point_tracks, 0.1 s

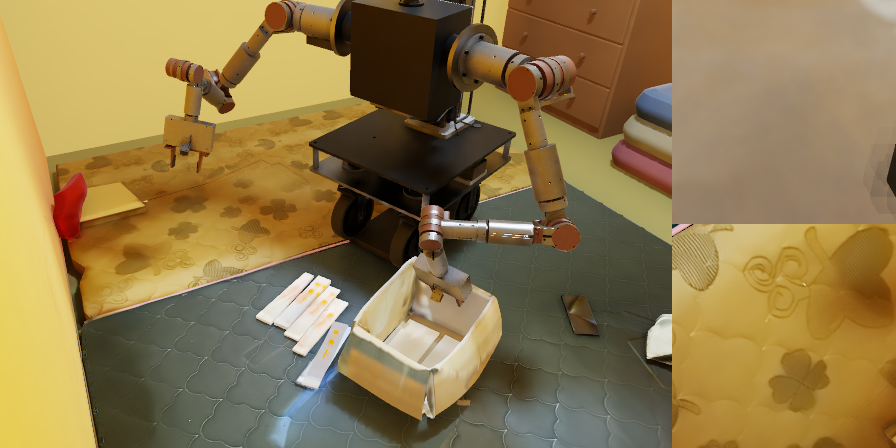R -467 -182 1773, -20 91 36, -98 -19 -7, 72. L 309 194 1569, 30 53 79, -76 -37 54, 72. Camera 1210, 0 -83 -56
0: (190.2, 128.1, 1.729)
1: (200.6, 168.5, 1.776)
2: (171.1, 162.6, 1.770)
10: (441.5, 274.3, 1.473)
11: (434.0, 287.2, 1.593)
12: (462.8, 301.8, 1.544)

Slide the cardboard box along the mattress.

0: (190.2, 128.1, 1.730)
1: (200.5, 168.5, 1.776)
2: (171.2, 162.6, 1.770)
10: (445.0, 271.7, 1.482)
11: (437.3, 284.7, 1.602)
12: (466.1, 299.2, 1.553)
